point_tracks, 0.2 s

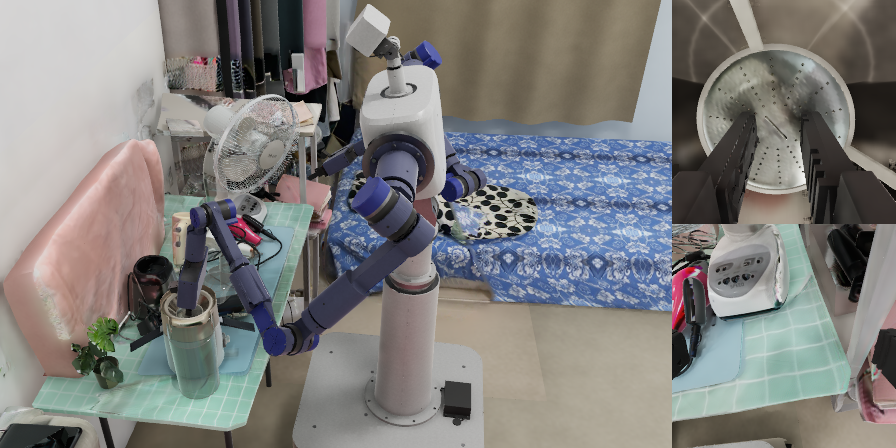R -70 -171 2421, -83 42 37, 24 -34 91, 82. L -371 214 1828, -18 81 56, 3 -57 82, 19. Base. Camera 1388, 0 -83 -56
0: (344.9, 157.0, 2.376)
1: (311.3, 177.6, 2.375)
2: (319.2, 169.1, 2.467)
10: (193.2, 271.7, 1.760)
11: (191.5, 303.0, 1.844)
12: (188.4, 313.1, 1.812)
base: (0.000, 0.000, 0.000)

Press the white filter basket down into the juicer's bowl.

0: (344.9, 157.1, 2.376)
1: (311.2, 177.6, 2.375)
2: (319.2, 169.2, 2.467)
10: (193.1, 271.2, 1.759)
11: (191.6, 301.9, 1.845)
12: (188.1, 313.3, 1.809)
base: (0.000, 0.000, -0.001)
